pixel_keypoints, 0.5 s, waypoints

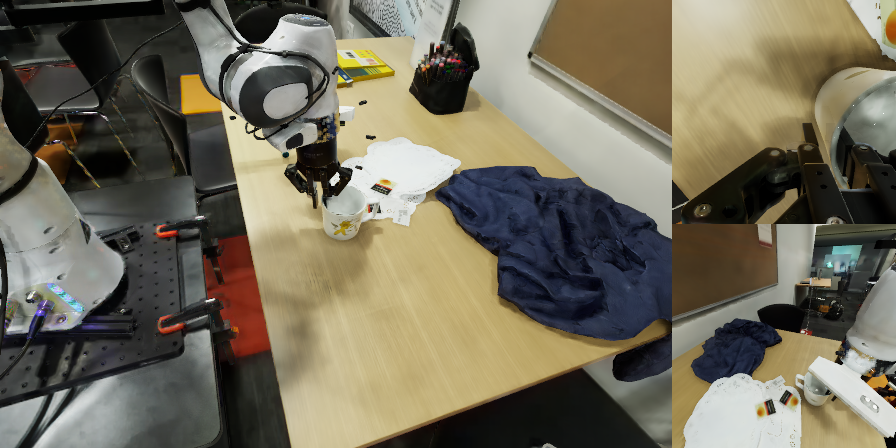R -32 -46 744, 3 70 71, 98 10 -14, 18. Camera 581, 6 -69 -72

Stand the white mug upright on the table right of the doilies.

R483392498482463497492465500
